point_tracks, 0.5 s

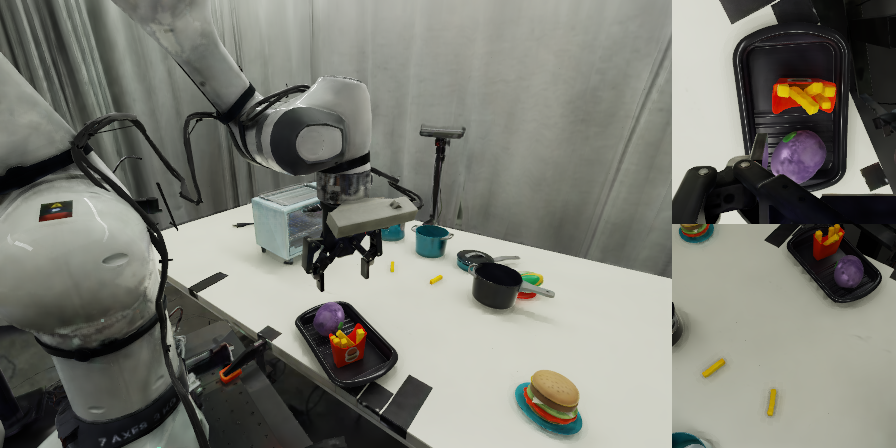R 14 111 575, 2 93 38, -90 18 -39, 88. Camera 513, -1 -93 -37
0: (342.8, 223.9, 0.530)
1: (368.4, 276.4, 0.596)
2: (316.6, 291.0, 0.554)

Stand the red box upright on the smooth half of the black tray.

0: (339.8, 221.6, 0.523)
1: (365.5, 275.7, 0.589)
2: (312.6, 289.6, 0.547)
